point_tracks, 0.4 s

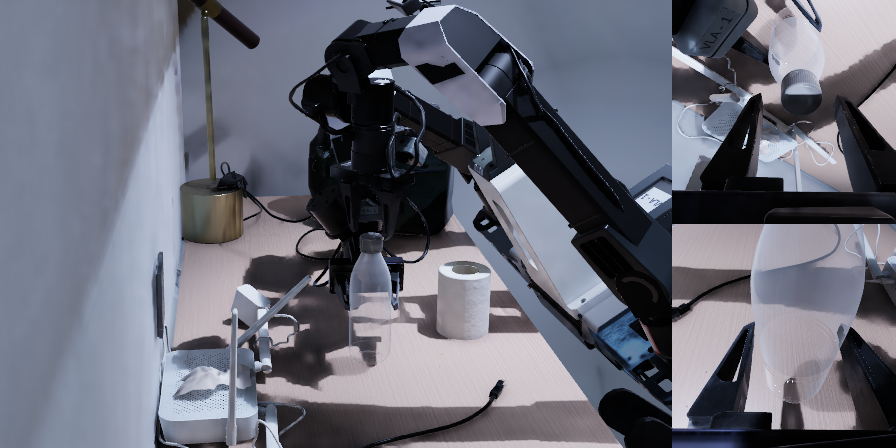R 47 110 1418, 6 49 -87, -100 2 -6, 57. L 48 1 1376, 0 95 30, 77 19 -61, 49. Camera 632, 0 -95 -31
0: (362.3, 257.8, 1.522)
1: (397.1, 301.9, 1.420)
2: (342.2, 303.5, 1.415)
10: (372.5, 138.1, 1.340)
11: (391.9, 230.1, 1.355)
12: (351.3, 220.1, 1.397)

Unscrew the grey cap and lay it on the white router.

0: (362.2, 257.8, 1.522)
1: (382.7, 302.3, 1.419)
2: (356.5, 303.0, 1.416)
10: (370.8, 155.7, 1.343)
11: (378.6, 243.9, 1.371)
12: (362.6, 240.1, 1.388)
